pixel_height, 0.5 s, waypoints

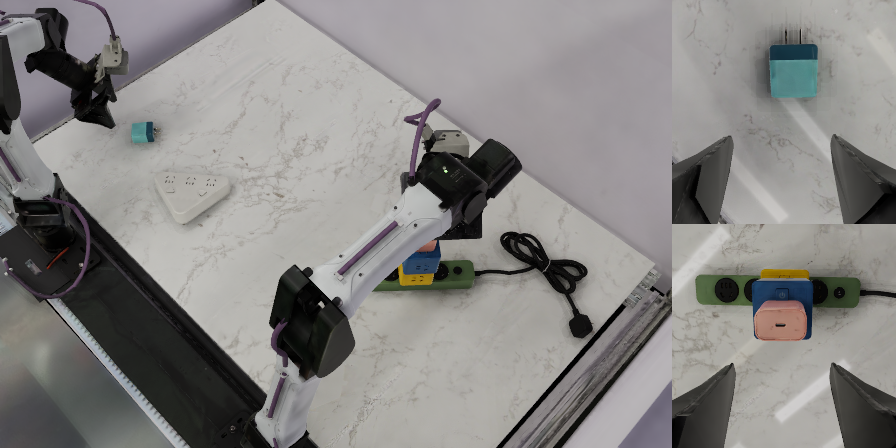R 154 933 622, -7 81 58, 100 4 7, 66. L -461 1090 1024, 64 76 9, 11 3 -99, 68. Camera 1175, 0 83 56, 100 0 0

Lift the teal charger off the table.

R432228242500500500499 L113111077496501496499
